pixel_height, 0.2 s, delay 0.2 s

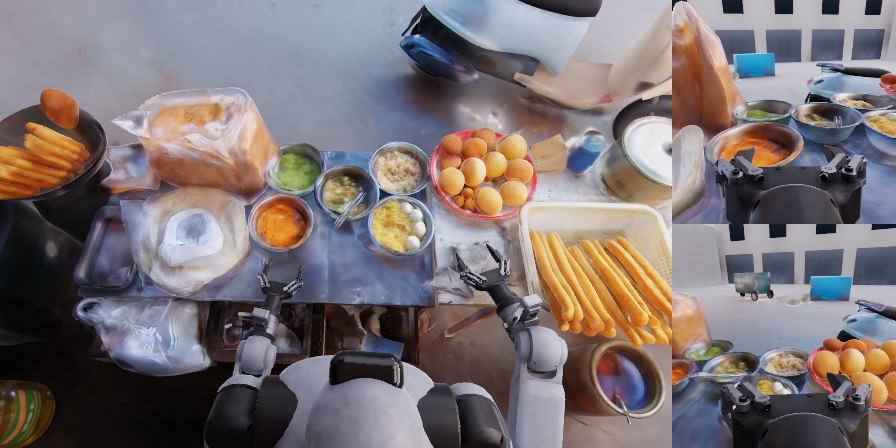R 367 970 392, -28 27 92, 96 0 29, 89. L -151 1114 409, 19 24 95, 98 0 -20, 90. Camera 1264, 0 90 44, 100 0 0

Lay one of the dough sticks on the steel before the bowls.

R491238313484475494489 L281272159500500500500
